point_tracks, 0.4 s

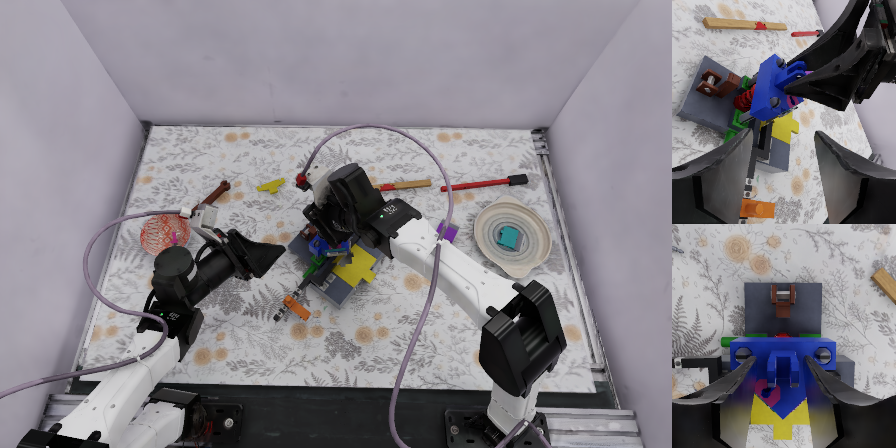R -20 4 848, -55 -6 84, 62 -70 36, 37. L -128 45 785, 65 -58 49, 60 0 -80, 51. Camera 909, 0 -46 -89
0: (360.1, 229.9, 0.747)
1: (317.9, 235.5, 0.838)
2: (334.7, 216.7, 0.858)
10: (222.5, 286.8, 0.726)
11: (279.8, 247.7, 0.757)
12: (262.7, 246.0, 0.813)

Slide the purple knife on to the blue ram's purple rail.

0: (364.2, 229.3, 0.740)
1: (316.3, 240.3, 0.825)
2: (343.0, 210.7, 0.856)
10: (227.4, 286.7, 0.725)
11: (285.0, 248.6, 0.758)
12: (266.0, 245.1, 0.813)
